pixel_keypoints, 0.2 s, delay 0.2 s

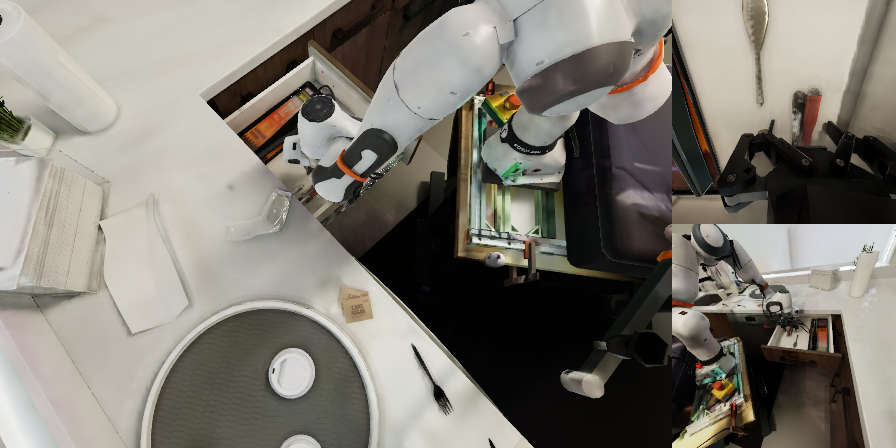R -47 -121 963, -3 31 95, 68 70 -20, 87. Camera 737, 0 -29 -96

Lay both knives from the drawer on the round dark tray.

R483411506470423506496461503
